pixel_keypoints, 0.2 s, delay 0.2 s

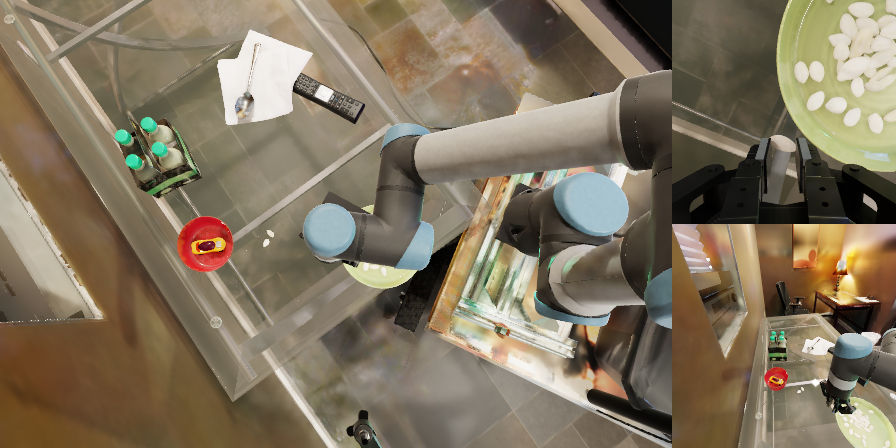R -10 55 922, 1 17 99, 87 48 -9, 18. Camera 975, 0 -17 -99

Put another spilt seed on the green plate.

R524540521515543518527554519
